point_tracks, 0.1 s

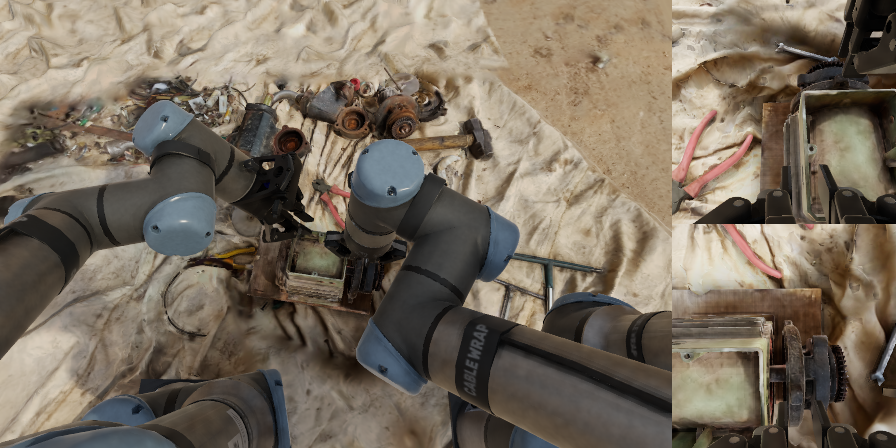R 46 63 714, -3 39 92, 99 14 -2, 21. L -56 0 730, 54 40 74, -14 91 -38, 22. Camera 853, -1 -38 -93
0: (368.7, 234.7, 0.604)
1: (350.2, 257.6, 0.715)
2: (372.6, 260.9, 0.714)
10: (261.1, 194.9, 0.641)
11: (303.3, 234.9, 0.722)
12: (307.3, 213.9, 0.738)

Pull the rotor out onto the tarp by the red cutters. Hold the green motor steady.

0: (368.3, 238.6, 0.623)
1: (350.4, 260.4, 0.734)
2: (372.3, 263.6, 0.733)
10: (264.0, 200.1, 0.655)
11: (305.1, 238.8, 0.736)
12: (308.9, 218.2, 0.752)
